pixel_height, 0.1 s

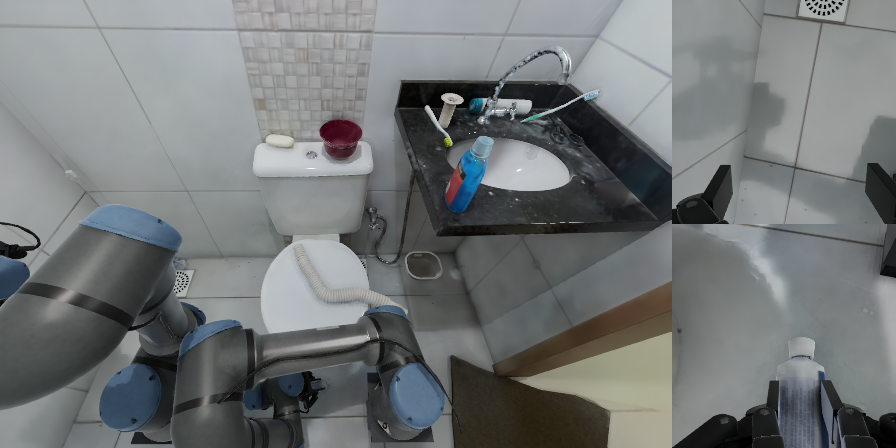R -44 1239 171, 63 74 21, 30 1 -95, 30. L -783 717 284, -14 99 10, 97 12 20, 88. Camera 1300, 2 78 62, 100 -2 0

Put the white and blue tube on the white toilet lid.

R313392120502510507470
